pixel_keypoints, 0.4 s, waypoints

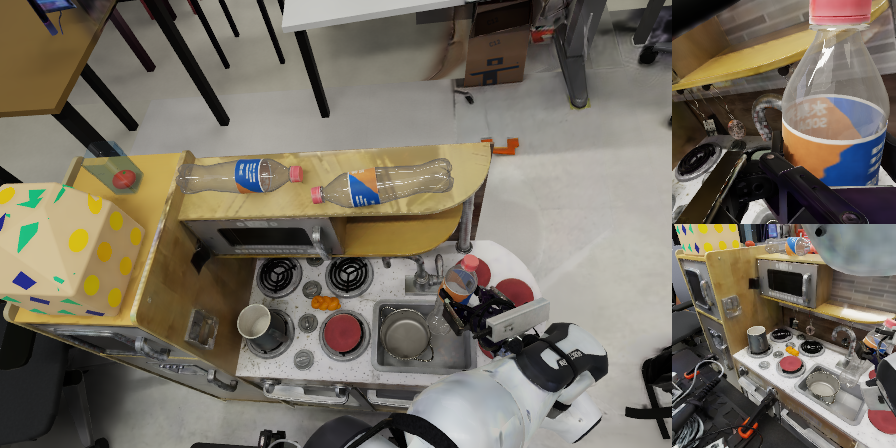R 257 135 969, -45 -59 67, 89 -25 38, 65. Camera 1141, -19 -49 -85

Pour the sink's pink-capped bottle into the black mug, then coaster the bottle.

R664629523624568532642558506
